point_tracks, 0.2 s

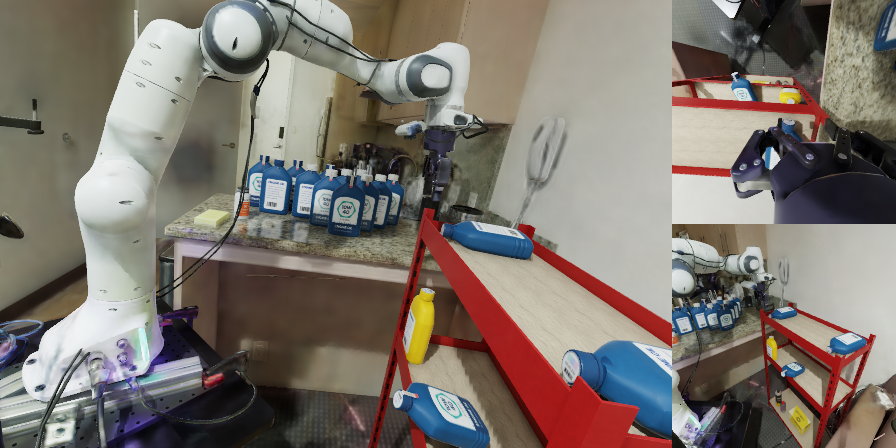R 244 -70 844, -7 96 26, 0 -26 97, 73. Camera 342, 15 -95 -27
0: (438.4, 148.5, 0.814)
1: (436.8, 199.9, 0.799)
2: (426.6, 193.5, 0.889)

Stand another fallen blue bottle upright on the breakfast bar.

0: (452.0, 154.4, 0.809)
1: (446.1, 205.9, 0.796)
2: (438.0, 198.7, 0.886)
